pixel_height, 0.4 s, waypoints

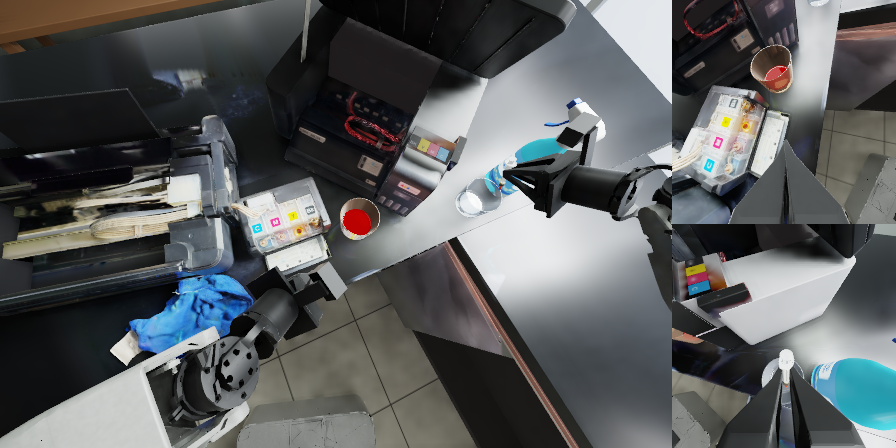R 353 395 223, -44 70 57, 78 -1 62, 8. L -10 454 42, 41 73 54, 59 25 -77, 0. Base. Camera 535, 8 96 29, 100 -8 0

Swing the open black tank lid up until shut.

R506176123499528500492 L309274075499500501501 B500500500
